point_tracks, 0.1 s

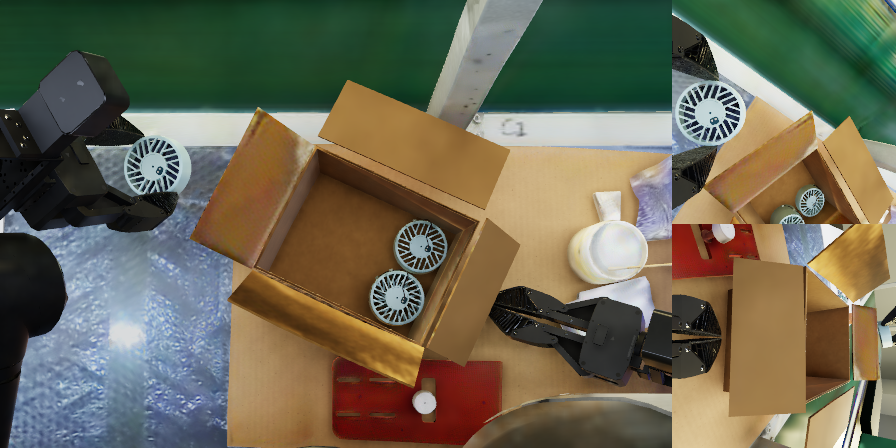R 179 93 827, -83 -24 50, 37 -92 17, 0. L -182 -57 724, 41 -10 91, 51 85 -14, 65. Camera 891, -2 -14 -99
0: (595.6, 337.4, 0.767)
1: (487.7, 312.5, 0.826)
2: (493.4, 296.4, 0.829)
10: (66.7, 172.0, 0.615)
11: (176.1, 203.1, 0.718)
12: (136.1, 133.2, 0.730)

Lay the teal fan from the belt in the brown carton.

10: (104.0, 194.2, 0.595)
11: (204.9, 226.7, 0.698)
12: (182.3, 161.2, 0.707)
